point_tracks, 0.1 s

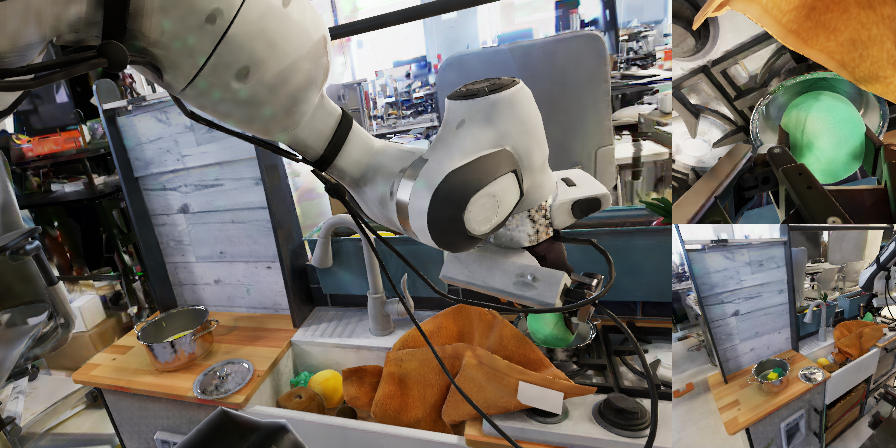R 290 130 578, 43 77 47, -64 -11 76, 52. Camera 420, -18 -94 -30
0: (531.6, 255.2, 0.521)
1: (579.0, 327.9, 0.551)
2: (524.7, 313.2, 0.605)

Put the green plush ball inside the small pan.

0: (533.0, 254.0, 0.521)
1: (586.0, 329.0, 0.545)
2: (521.4, 310.3, 0.611)
